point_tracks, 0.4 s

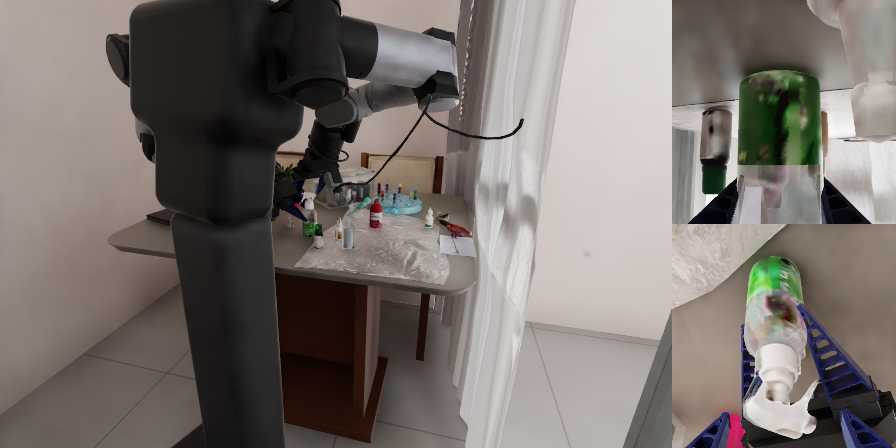R -79 -90 1119, -24 72 65, -85 17 -50, 62. L -80 -20 1154, 66 71 -24, 58 -28 76, 42. Camera 442, 0 -94 -35
0: (317.5, 158.6, 1.041)
1: (321.0, 191.0, 1.140)
2: (296.0, 194.7, 1.098)
10: (284.1, 189.7, 1.183)
11: (315.7, 214.7, 1.178)
12: (302.6, 220.2, 1.131)

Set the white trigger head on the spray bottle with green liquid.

0: (313.0, 152.3, 1.064)
1: (320.8, 189.5, 1.146)
2: (296.9, 194.1, 1.098)
10: (283.9, 189.8, 1.183)
11: (311.3, 216.5, 1.162)
12: (307.1, 218.3, 1.147)
